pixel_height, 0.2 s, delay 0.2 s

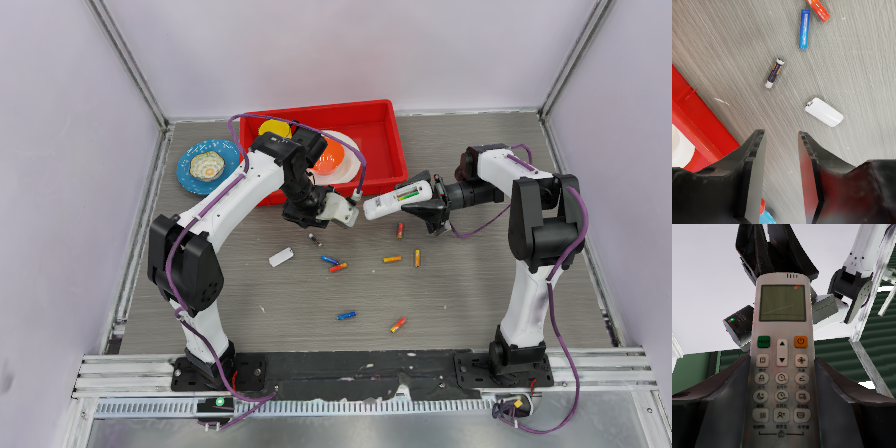R 116 732 484, -98 10 -16, 17 0 -99, 47. L -89 795 475, 30 95 -4, -38 8 -92, 27. Camera 947, -3 86 50, 100 4 0

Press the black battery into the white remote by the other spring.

R404198216500501500489 L310218107493540498501
